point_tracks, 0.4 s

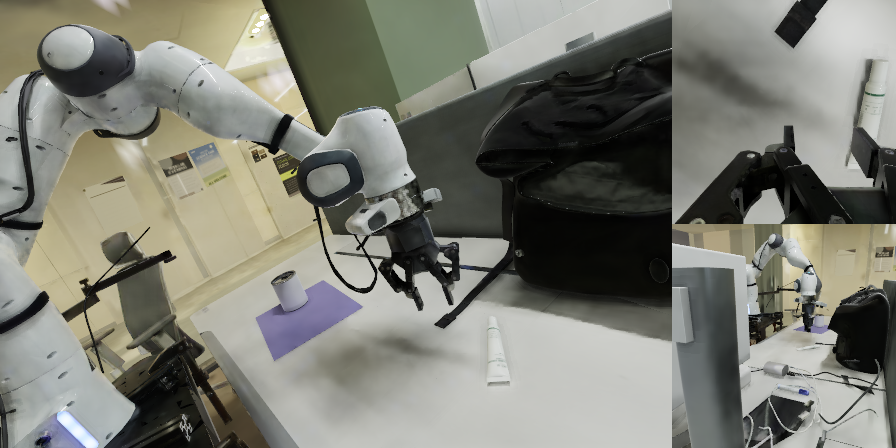R 172 134 596, 40 90 20, 85 -28 -44, 50. Camera 415, -38 -90 -21
0: (410.3, 239.9, 0.571)
1: (415.2, 304.1, 0.611)
2: (454.5, 297.0, 0.580)

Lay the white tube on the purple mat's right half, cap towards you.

0: (460.2, 244.7, 0.522)
1: (461.2, 313.9, 0.563)
2: (506.9, 308.0, 0.531)
